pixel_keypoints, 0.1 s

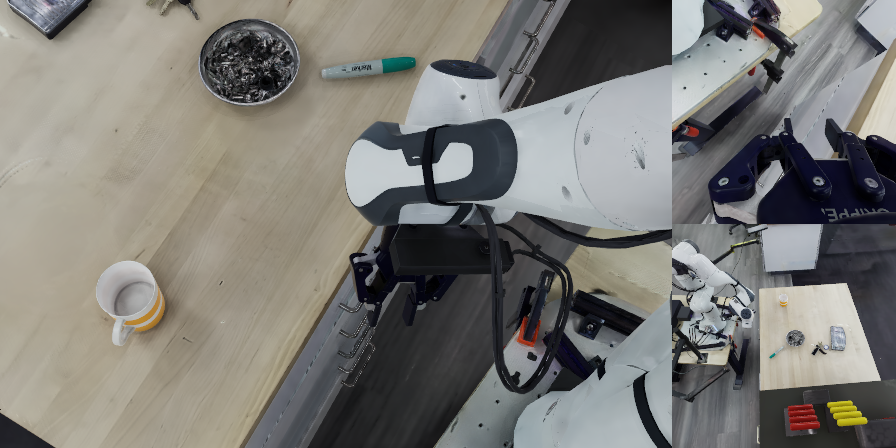R 69 116 1052, -18 81 56, -96 -1 -28, 44. Camera 1057, 0 -37 -93

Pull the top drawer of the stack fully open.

R591509552585622544537612546
